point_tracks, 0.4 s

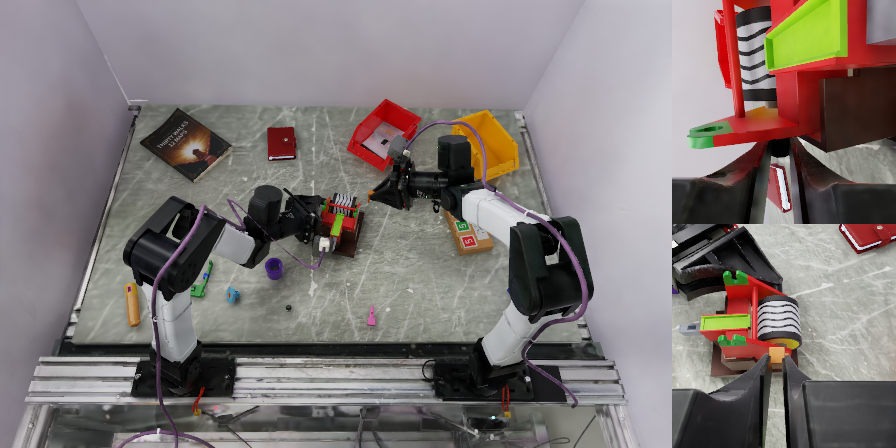R 88 -69 995, -92 -8 38, 28 -81 51, 11. L -44 -49 1065, 77 -25 58, -19 78 59, 16. Camera 953, 3 -52 -85
0: (429.1, 196.0, 0.949)
1: (373.6, 198.6, 0.987)
2: (377.0, 187.8, 1.003)
10: (274.8, 215.8, 0.995)
11: (316.3, 209.6, 1.076)
12: (318.9, 197.4, 1.055)

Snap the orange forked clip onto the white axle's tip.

0: (422.6, 199.4, 0.973)
1: (368.6, 199.9, 1.007)
2: (370.4, 192.8, 1.018)
10: (274.7, 215.8, 0.995)
11: (316.8, 207.0, 1.071)
12: (318.2, 200.2, 1.059)
